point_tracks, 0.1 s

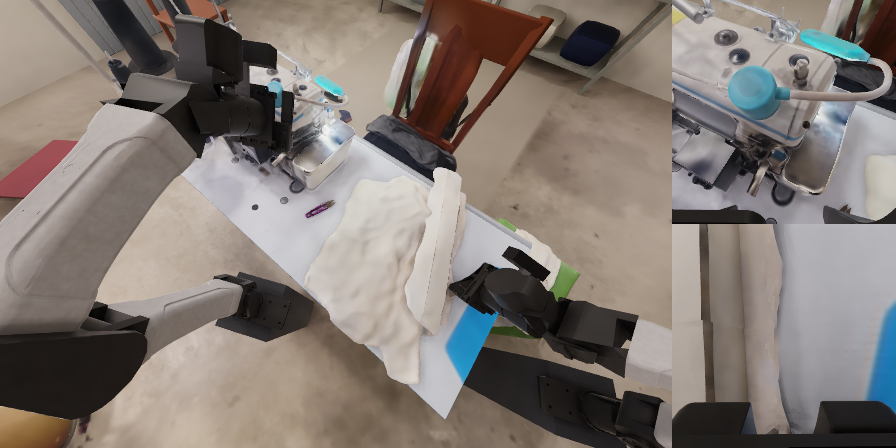R 306 169 548, -9 -18 98, 83 52 17, 10. L -137 -183 465, 18 -40 90, 97 22 -9, 74. Camera 586, 0 -40 -92
0: (491.2, 317.4, 0.430)
1: (449.3, 286.2, 0.545)
2: (458.0, 291.7, 0.550)
10: (242.9, 145.0, 0.358)
11: (294.2, 145.2, 0.461)
12: (254.0, 137.4, 0.470)

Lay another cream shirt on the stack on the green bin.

0: (497.4, 316.8, 0.421)
1: (455.1, 288.3, 0.538)
2: (461.1, 292.0, 0.541)
10: (242.9, 144.9, 0.358)
11: (294.2, 145.3, 0.461)
12: (254.1, 137.5, 0.470)
